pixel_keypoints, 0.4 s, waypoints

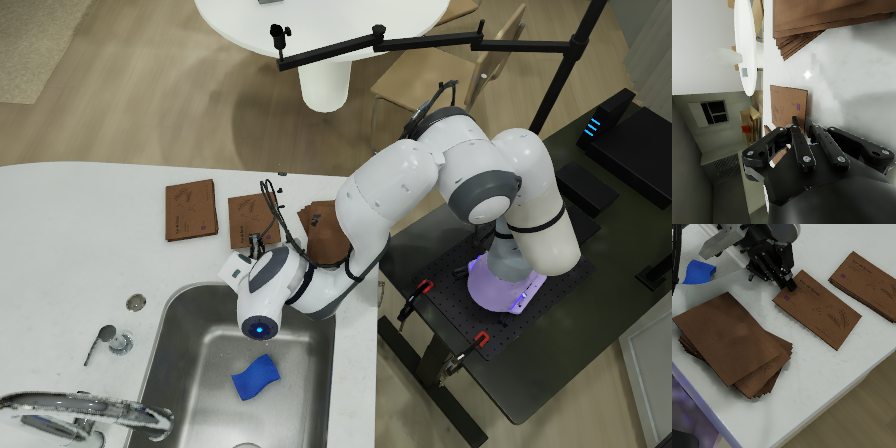R -194 47 1183, -15 -44 89, 9 89 45, 17. Camera 1039, 1 -55 -84

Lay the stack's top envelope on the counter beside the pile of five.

R425575479422524479425547482
